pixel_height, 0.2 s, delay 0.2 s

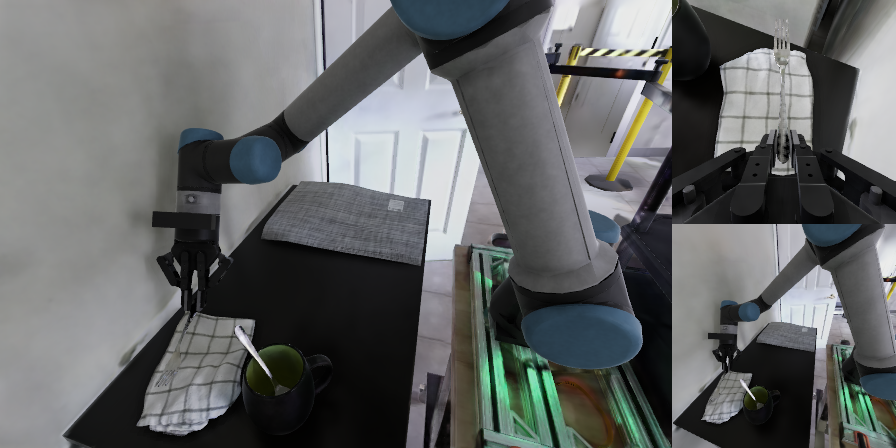R -269 431 429, -7 84 -54, -99 -12 -5, 13. Camera 533, -1 54 84, 100 3 0

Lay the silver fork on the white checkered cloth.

R196304092499501500487
